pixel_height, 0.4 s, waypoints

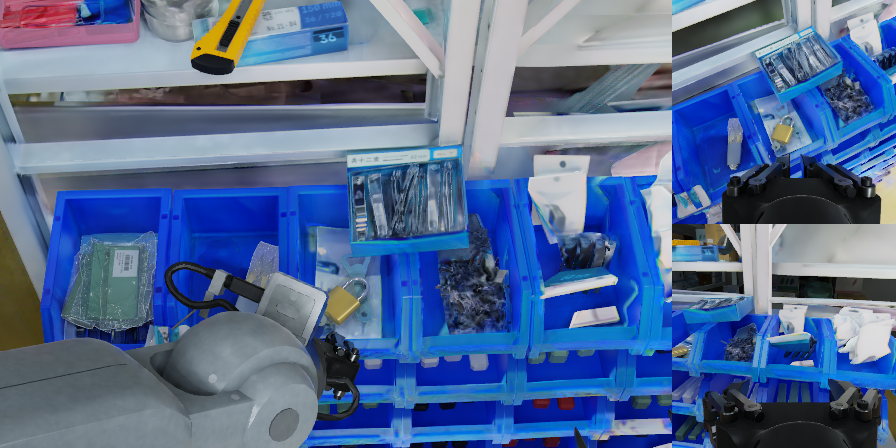R 264 884 405, -16 27 95, 98 -3 17, 89. L -8 826 466, 18 77 61, 92 9 -39, 14. Camera 968, 0 81 58, 100 0 0

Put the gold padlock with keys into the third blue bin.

L327333144500500500501
